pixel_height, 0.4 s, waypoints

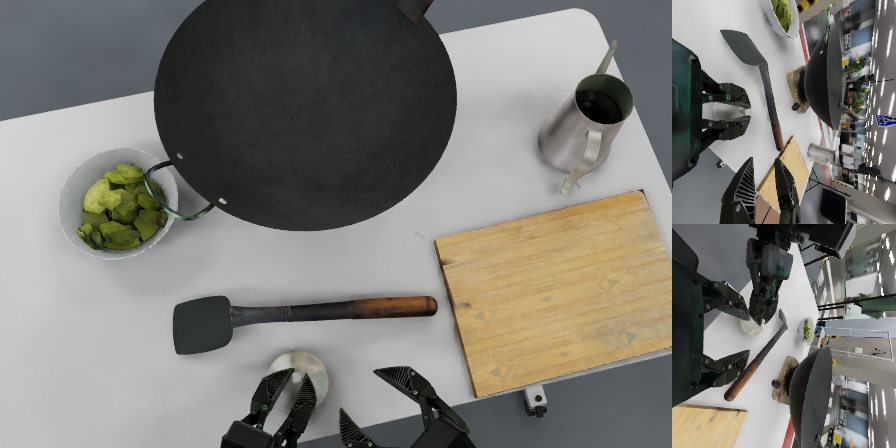R 30 887 96, -61 52 59, 68 -3 73, 60. L -52 933 117, 32 54 78, 93 -1 -37, 16. Camera 998, 0 94 34, 100 0 0

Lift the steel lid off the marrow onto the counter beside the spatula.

R352407108497495499499 L297380052500501500484
